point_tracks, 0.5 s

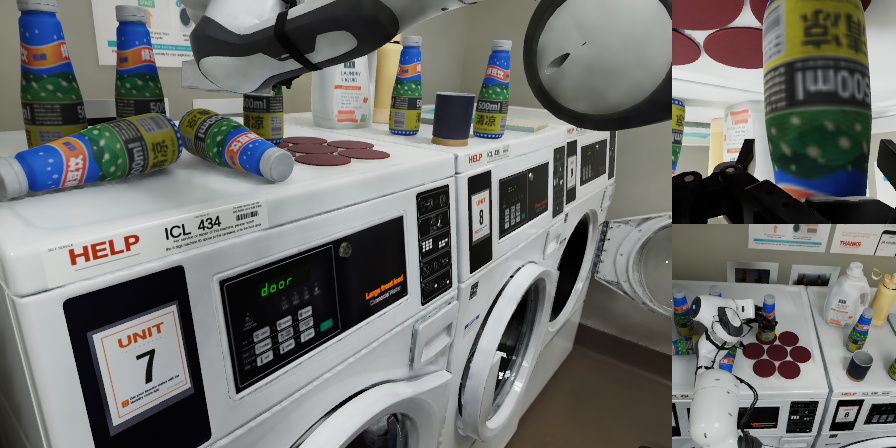R -127 -252 807, 13 20 97, -98 -11 16, 85. Camera 145, 5 -94 -33
0: (242.3, 42.8, 0.690)
1: (293.1, 84.5, 0.798)
2: (237.0, 80.7, 0.815)

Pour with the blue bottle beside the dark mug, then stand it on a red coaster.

0: (241.4, 36.6, 0.674)
1: (293.7, 80.1, 0.782)
2: (236.7, 76.5, 0.799)
